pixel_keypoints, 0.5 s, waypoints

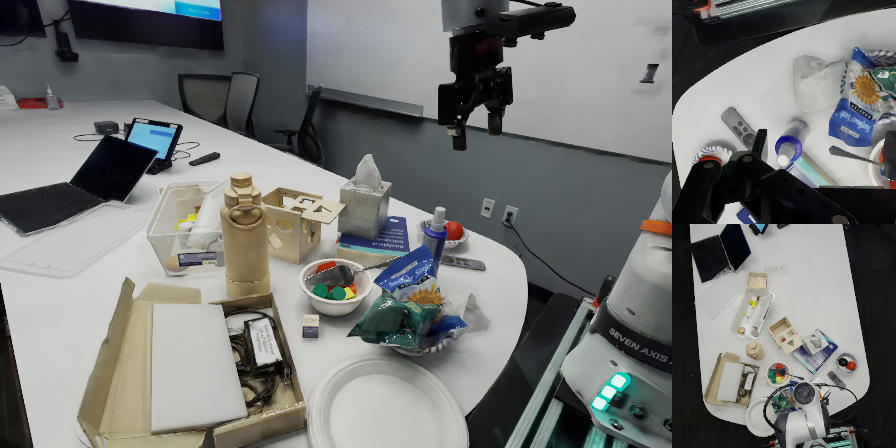R 235 -134 555, 20 89 41, -82 38 -42, 87. Camera 471, 6 -90 -44

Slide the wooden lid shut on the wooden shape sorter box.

R611271557621376538603388573
